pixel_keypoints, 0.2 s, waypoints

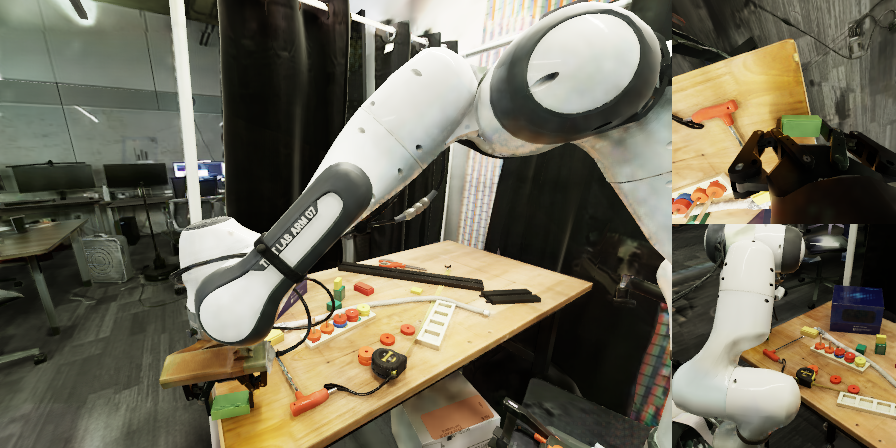R -189 330 494, 2 97 24, -98 7 -21, 64. Camera 448, -2 -97 -24

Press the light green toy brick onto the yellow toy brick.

R396642541415721534391730543
